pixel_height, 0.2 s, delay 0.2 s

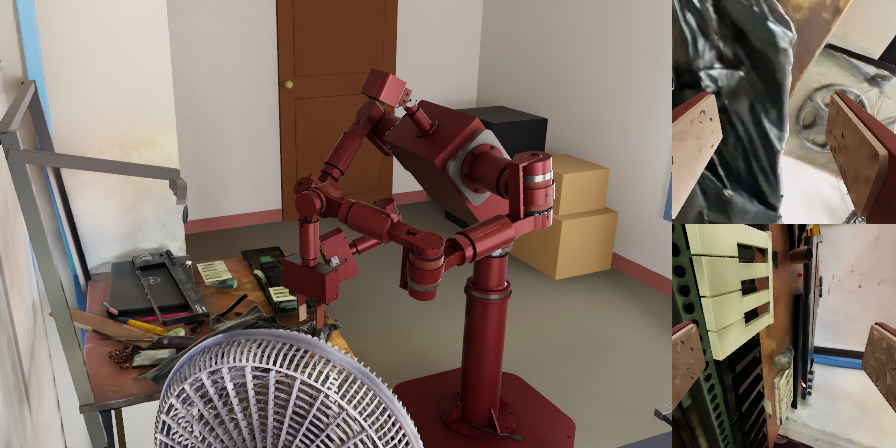R -89 788 1769, -90 34 -27, -33 -94 -9, 74. L -60 760 1433, 1 100 0, 74 -1 -67, 48. Base. Head 0 63. Camera 876, 0 34 94, 100 0 0

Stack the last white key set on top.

R303275077500500500499 L311319116500500500501 B500500500 E500501
